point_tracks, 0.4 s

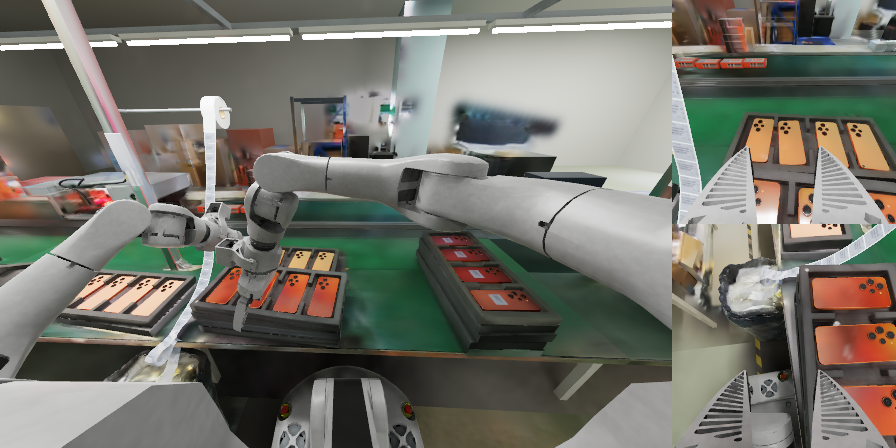R -234 233 552, -33 81 48, 17 -45 88, 88. L -332 68 751, 5 20 98, 100 1 -5, 88. Base. Camera 654, -1 -89 -46
0: (255.2, 280.4, 0.494)
1: (237.1, 328.9, 0.504)
2: (258.9, 295.5, 0.599)
10: (226.8, 238.5, 0.634)
11: (259.9, 243.0, 0.749)
12: (231.0, 242.4, 0.754)
base: (0.000, 0.000, 0.000)

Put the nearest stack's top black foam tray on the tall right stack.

0: (255.2, 280.3, 0.494)
1: (237.0, 329.0, 0.504)
2: (259.0, 295.4, 0.599)
10: (226.8, 238.5, 0.634)
11: (259.9, 243.0, 0.749)
12: (230.9, 242.4, 0.754)
base: (0.020, -0.001, 0.000)
